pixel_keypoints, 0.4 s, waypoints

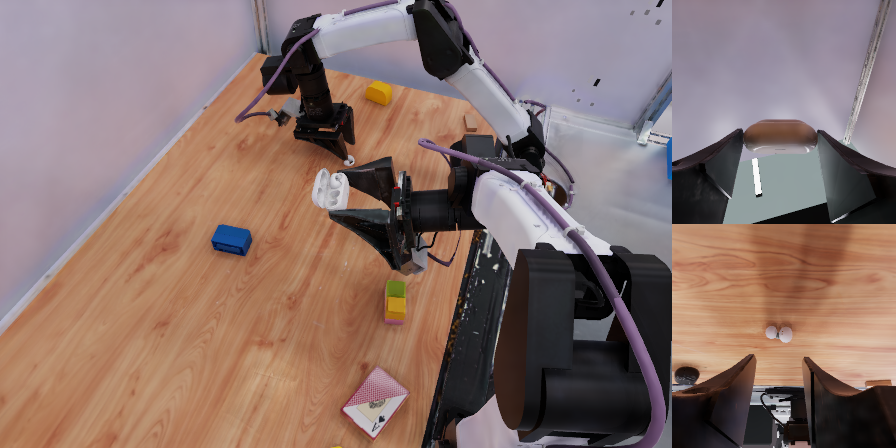R 18 -168 959, 19 65 74, 32 -75 58, 46. L 10 -34 590, -96 6 26, -13 76 -64, 68. Camera 700, 0 -61 -79

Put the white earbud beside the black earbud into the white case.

R497334527502417523512385526 L598453500504493509510435492
